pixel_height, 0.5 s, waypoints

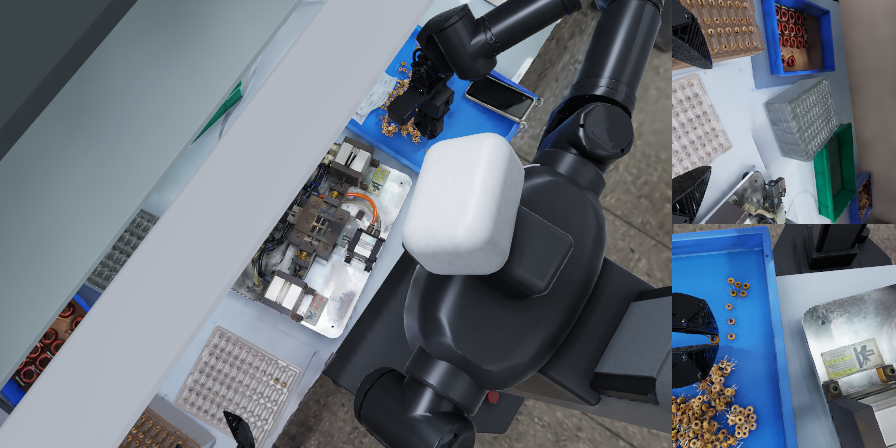R 220 1209 509, 8 97 -23, -74 21 64, 8. L -246 1039 -129, -46 58 67, 82 -1 57, 92. Camera 1288, 0 97 23, 100 0 0

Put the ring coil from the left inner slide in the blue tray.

R432139021500500498492
